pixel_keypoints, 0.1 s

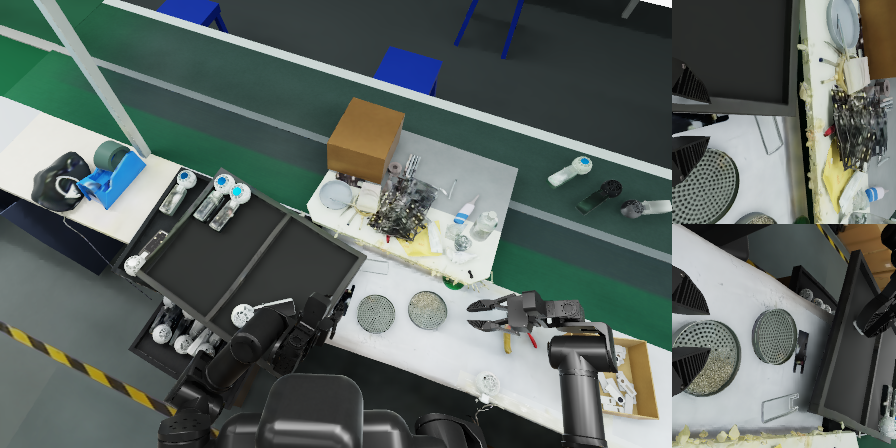R 363 245 1085, -81 17 56, 12 -89 43, 26. L -6 215 1100, 40 -31 86, 85 47 -23, 26. Camera 1228, 0 -45 -89

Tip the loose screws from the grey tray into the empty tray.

R670626545627647537625627534 L496668525519638525507628523
